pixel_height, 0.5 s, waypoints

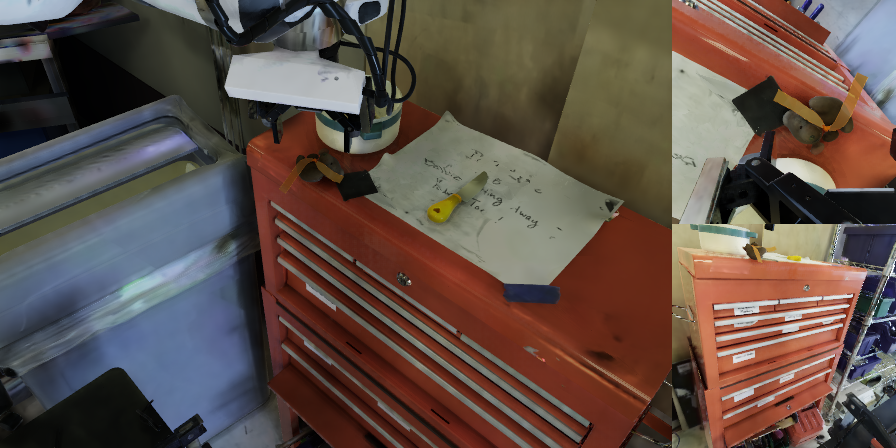R -29 469 626, 2 99 12, -98 -1 19, 83. Camera 532, 0 70 72, 100 0 0

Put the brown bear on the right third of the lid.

R316170014501500499501
